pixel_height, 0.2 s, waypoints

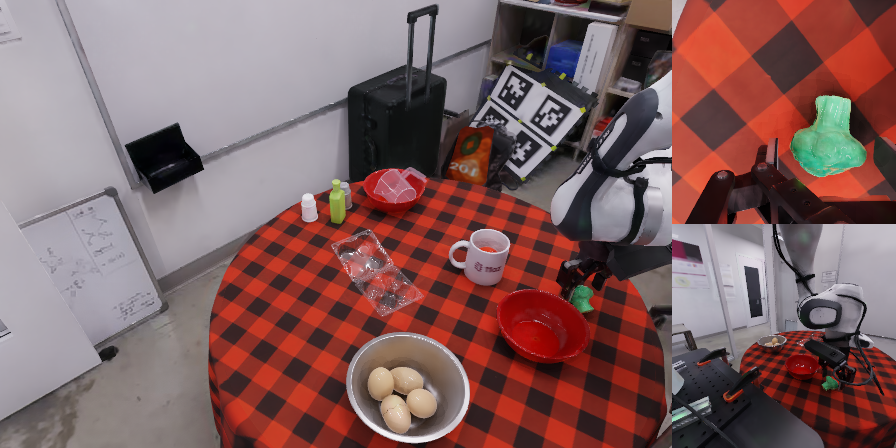R 472 713 632, 1 100 0, -95 1 -32, 73. Camera 750, -3 63 77, 100 4 0

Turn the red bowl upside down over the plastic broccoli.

R588284066500500500499
